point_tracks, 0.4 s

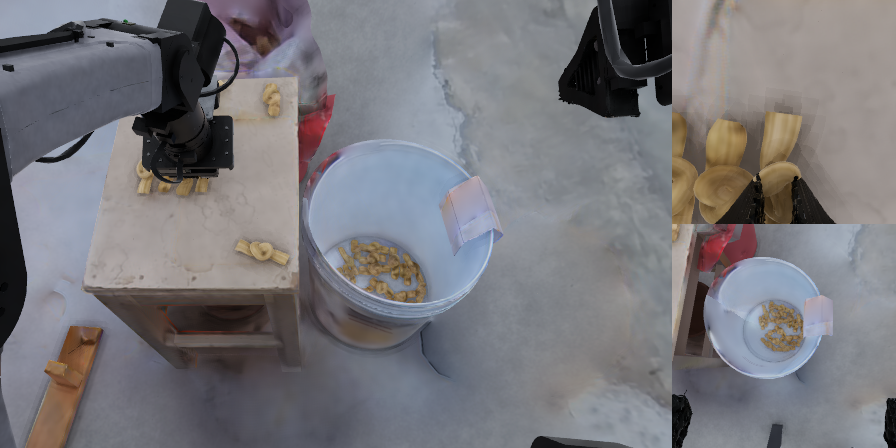R 216 -105 348, -15 -2 99, 98 -11 15, 94. L -179 -74 634, -9 25 96, 99 -3 10, 14. Camera 553, 7 -47 -88
0: (820.2, 12.3, 0.229)
1: (559.4, 86.3, 0.339)
2: (697.4, 76.5, 0.356)
10: (182.3, 129.3, 0.519)
11: (215.2, 168.9, 0.636)
12: (189.2, 169.4, 0.633)

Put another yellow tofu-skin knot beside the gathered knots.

0: (820.5, 12.4, 0.229)
1: (559.5, 86.4, 0.339)
2: (697.5, 76.5, 0.356)
10: (179.9, 122.8, 0.508)
11: (217.7, 164.2, 0.626)
12: (183.3, 164.8, 0.622)
